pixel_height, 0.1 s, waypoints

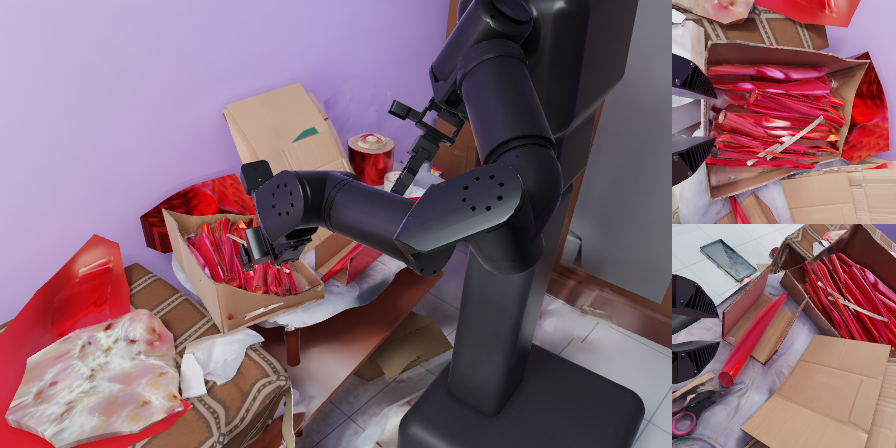R 148 656 1149, -52 73 -44, -4 49 87, 22. L -144 618 821, -28 77 58, 90 0 43, 37. Camera 799, 0 55 84, 100 0 0

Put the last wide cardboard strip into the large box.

R426190116536461506501 L261261181501501501502
